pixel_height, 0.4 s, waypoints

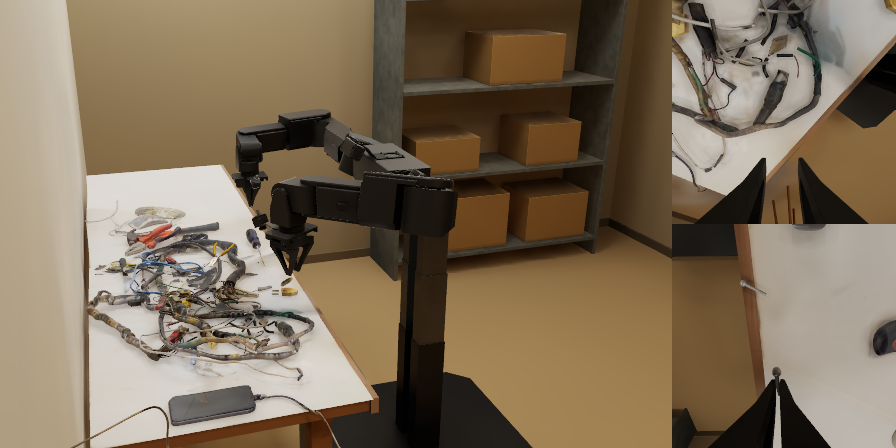R -266 726 2182, -1 100 -1, -95 -1 -31, 3. L -94 635 1463, 0 100 1, 61 -1 79, 25. Base. Camera 798, 0 34 94, 100 0 0

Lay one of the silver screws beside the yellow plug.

R258215082498505502497 L293268163500500500501
